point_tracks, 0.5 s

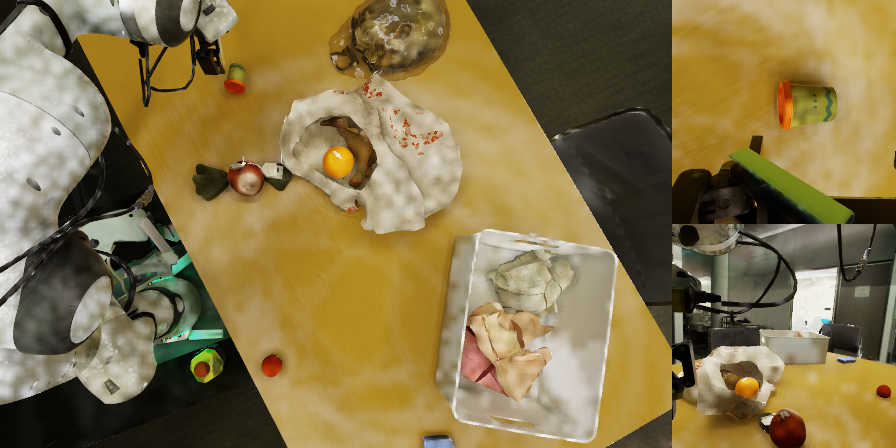R -241 -366 776, -1 7 100, 6 -100 7, 87. Camera 886, 1 -7 -100
0: (202.2, 15.9, 0.657)
1: (220.4, 76.3, 0.773)
2: (224.4, 27.5, 0.780)

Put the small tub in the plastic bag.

0: (218.3, 44.8, 0.745)
1: (232.3, 95.4, 0.860)
2: (236.1, 51.5, 0.868)
